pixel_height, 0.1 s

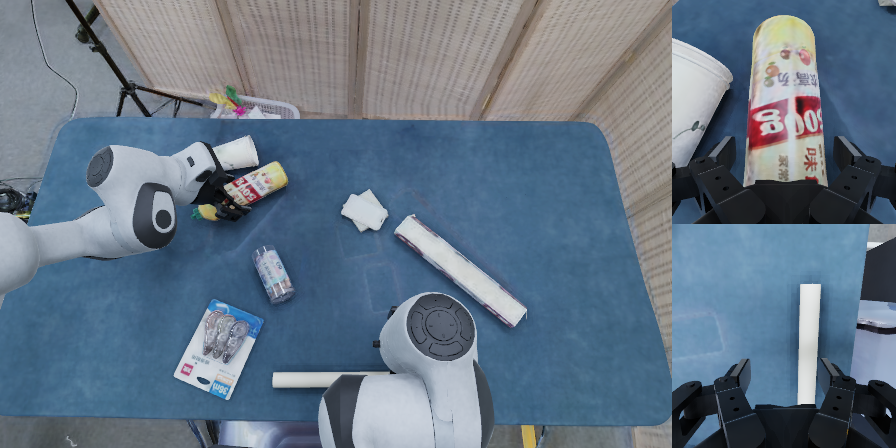R 101 752 56, -1 100 -1, 1 -1 -100, 60. L -225 847 414, 47 85 26, 50 -1 -87, 85. Camera 877, 0 93 37, 100 0 0

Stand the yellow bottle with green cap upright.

R409353144501499499501 L237195033499499501500
